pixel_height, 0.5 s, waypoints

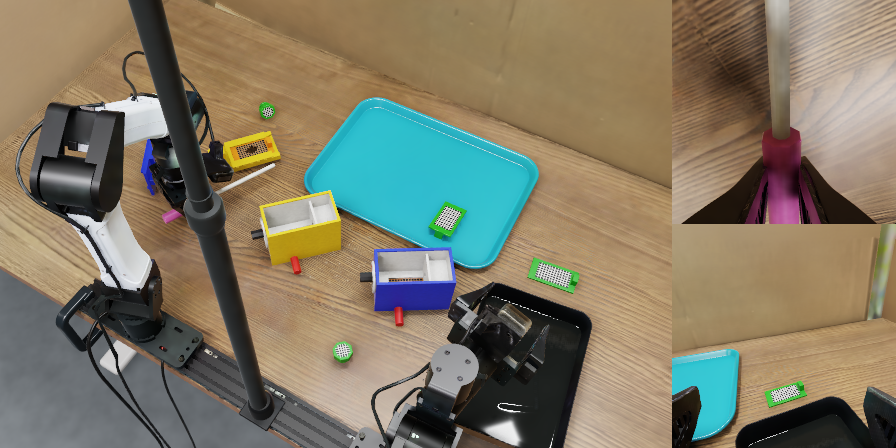R 250 862 436, 67 2 74, 74 9 -67, 90. L -288 1008 725, -4 100 -3, 58 0 -82, 18. Camera 1067, -1 83 56, 100 1 0

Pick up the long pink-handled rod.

R516310205500500500500 L189212046501496499482
